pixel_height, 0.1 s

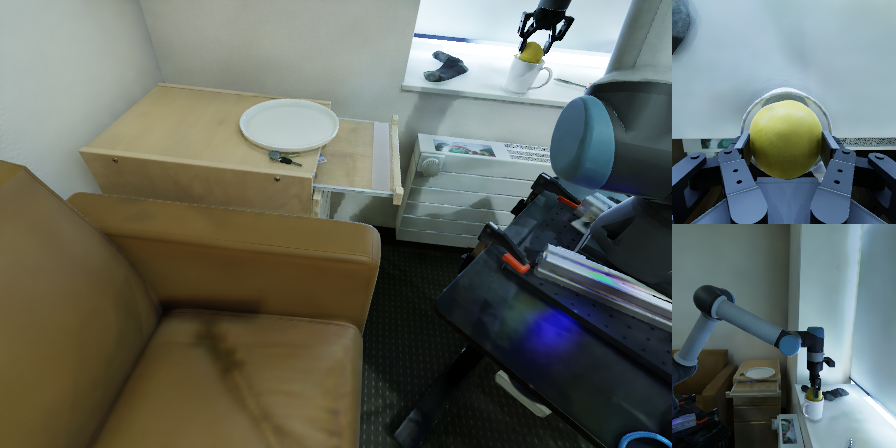R 609 310 1051, 0 100 -1, 99 0 -11, 57. Camera 469, 4 72 69, 100 -6 0

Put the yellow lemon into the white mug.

R532052153500500500460
